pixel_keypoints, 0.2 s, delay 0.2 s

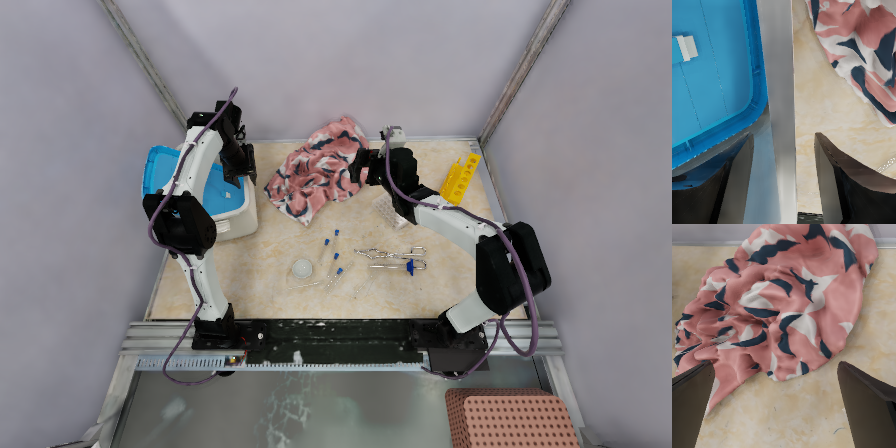R 87 -170 829, -36 -63 69, 92 -12 37, 89. L -278 -131 870, -1 24 97, 98 -18 6, 44. Camera 859, -3 -48 -87

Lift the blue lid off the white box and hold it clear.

R549447500 L384403430413420441389429444
